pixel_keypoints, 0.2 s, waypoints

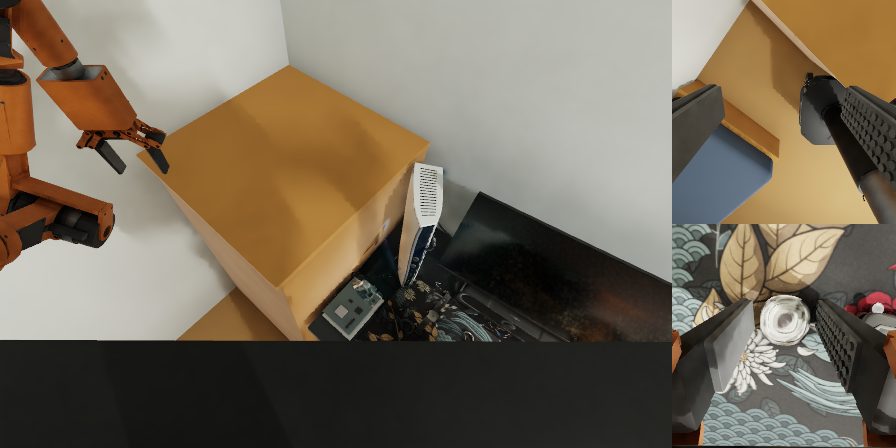R 360 468 908, 4 41 91, 85 47 -25, 42. L -355 -100 592, 2 55 84, 100 0 -2, 73. Base. Camera 1039, -1 -54 -84

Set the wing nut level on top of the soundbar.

R641749500615735501637756499 L270339500334419500285420500 B500500500
